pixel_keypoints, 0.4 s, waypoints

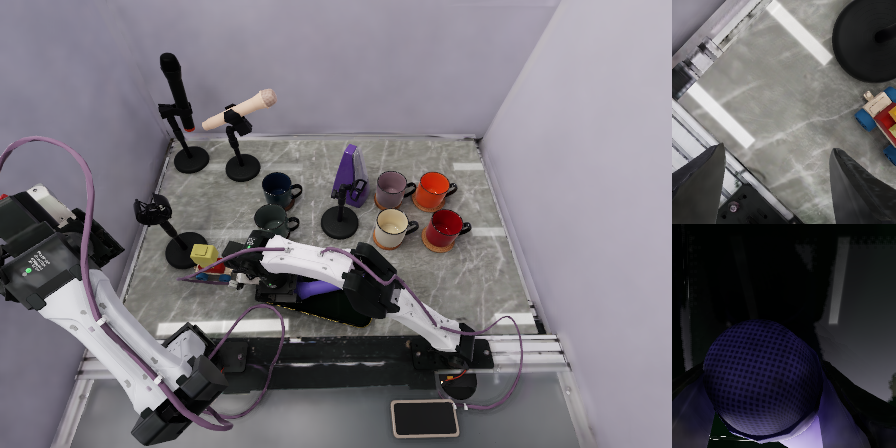R -107 179 852, 10 51 85, 4 -86 51, 49. L -456 63 599, -51 -6 86, 69 -62 37, 52. Camera 858, 2 -51 -86

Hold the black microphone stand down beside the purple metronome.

R449575507458624499461578510 L249567501276532499242567502
